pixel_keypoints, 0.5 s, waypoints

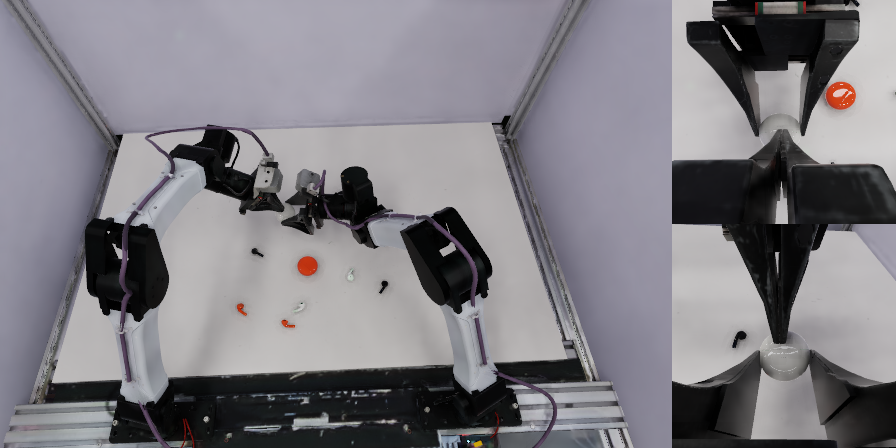R -114 -28 961, -98 -4 19, 11 -91 40, 49. L -128 -40 931, 85 29 45, -11 92 -38, 0. Camera 918, 0 -50 -86

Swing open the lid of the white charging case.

R502485500451490509453475491 L394449499445481497446469497
